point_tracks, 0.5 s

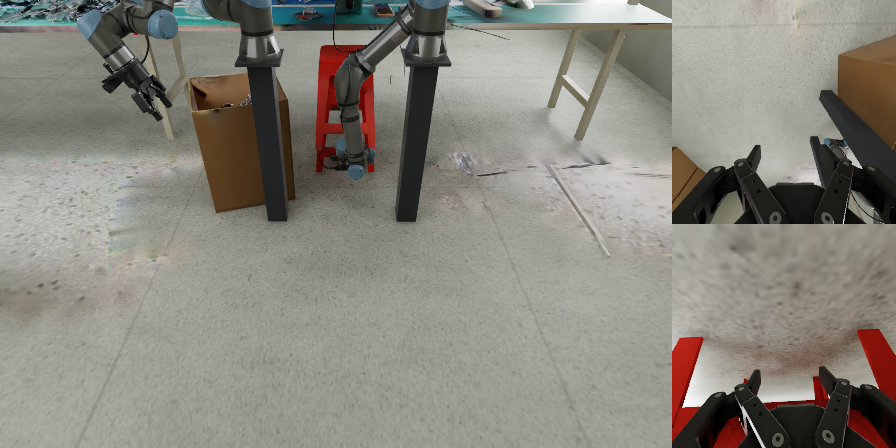R 40 -342 2334, 0 11 99, -100 0 0, 87. L -537 -349 1356, 46 69 57, 1 -64 77, 88. Camera 553, -1 -76 -64
0: (343.6, 155.0, 2.214)
1: (353.2, 161.0, 2.333)
2: (333.5, 161.0, 2.334)
10: (138.8, 80.3, 1.288)
11: (171.2, 106.2, 1.397)
12: (160.4, 121.4, 1.315)

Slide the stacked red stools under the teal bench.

0: (343.8, 152.1, 2.238)
1: (353.3, 158.1, 2.357)
2: (333.8, 158.1, 2.357)
10: (138.7, 80.3, 1.288)
11: (171.2, 106.2, 1.397)
12: (160.4, 121.4, 1.315)
